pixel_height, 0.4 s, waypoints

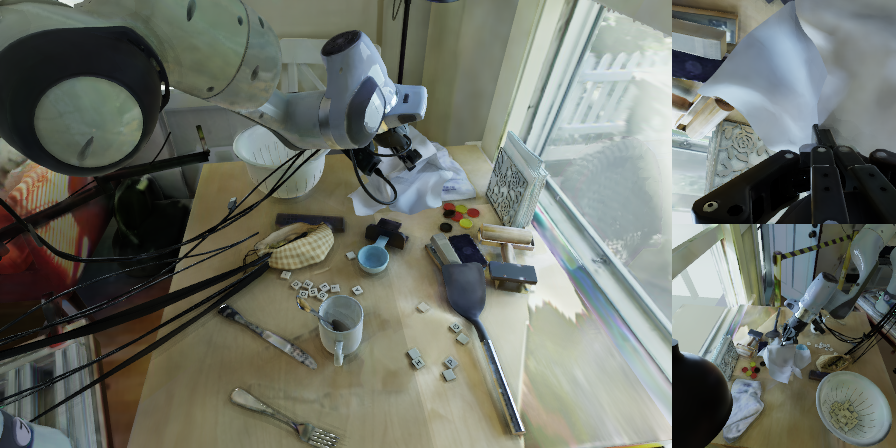R 157 492 716, 45 85 27, -48 -2 88, 0. Camera 694, -1 68 73, 100 2 0

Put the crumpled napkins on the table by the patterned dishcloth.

R404157182498488499501
